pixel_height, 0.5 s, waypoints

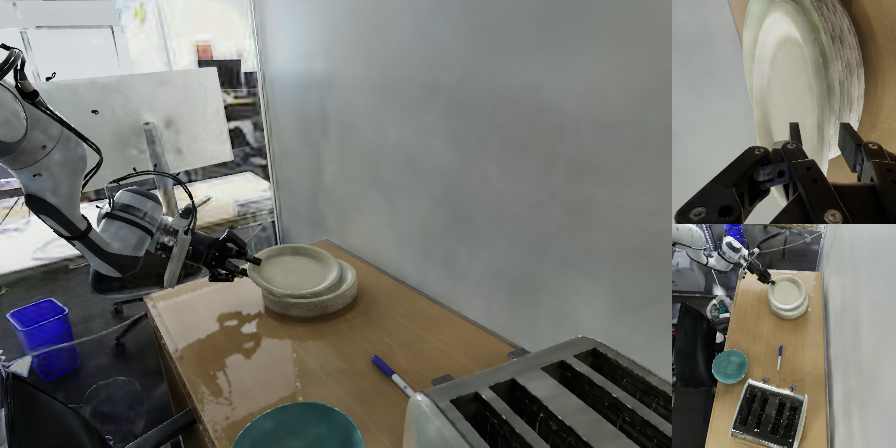R -223 450 902, 89 46 5, -46 89 6, 36. Camera 525, -2 36 93, 100 6 0

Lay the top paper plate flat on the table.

R253268075500500500497
